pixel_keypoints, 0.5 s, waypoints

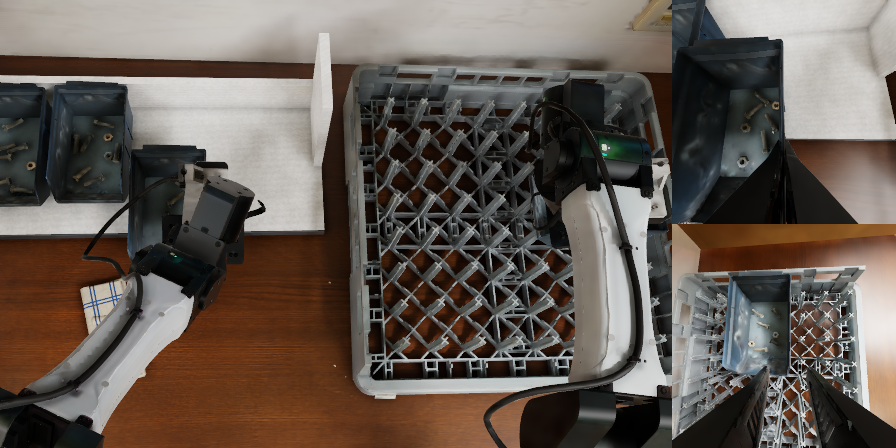R 315 -6 818, 44 23 87, 3 96 -26, 40. L -183 -5 898, -17 -29 94, 98 0 18, 2. Camera 953, 10 -32 -94

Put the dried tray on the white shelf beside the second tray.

R734455500742456501748530499 L365441556374414549362414550
